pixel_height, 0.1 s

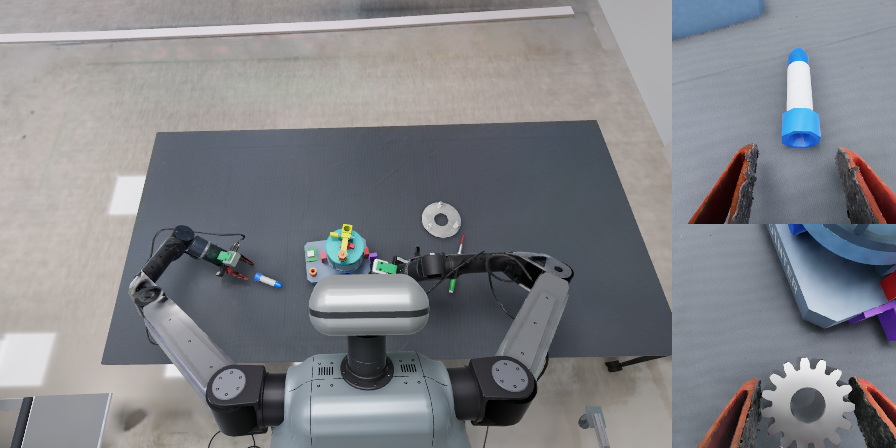R 126 1108 300, -48 87 12, 25 0 97, 42. L -314 1152 340, 78 55 -30, -36 1 -93, 42. Camera 1189, -2 92 40, 100 2 0

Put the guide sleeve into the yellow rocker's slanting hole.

R379282078500496500458 L248271037500500500501
